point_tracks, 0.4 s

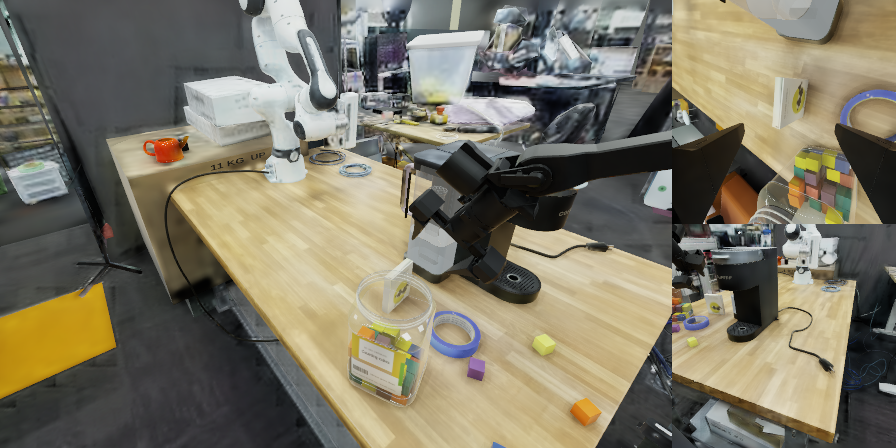R 188 55 630, -34 51 79, 69 71 -16, 86. Camera 541, -2 -87 -50
0: (475.4, 220.4, 0.535)
1: (413.2, 233.1, 0.638)
2: (453.5, 272.7, 0.621)

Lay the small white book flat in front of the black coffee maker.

0: (447.8, 234.0, 0.571)
1: (395.9, 244.5, 0.678)
2: (431.7, 284.3, 0.652)
